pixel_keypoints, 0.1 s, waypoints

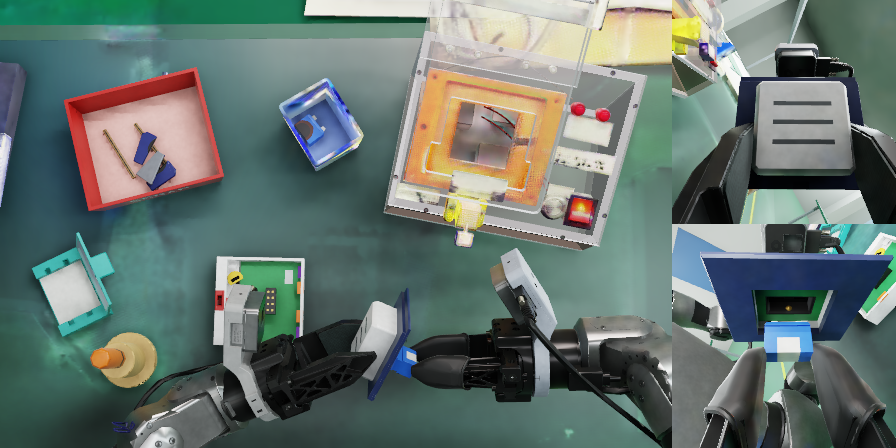R 71 117 715, -99 4 11, 9 -34 94, 26. L 24 102 716, 90 -39 -20, -7 33 -94, 50. Camera 859, 1 -15 -99

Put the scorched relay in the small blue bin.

R719695510577709522576692489 L406753500527691527529668473
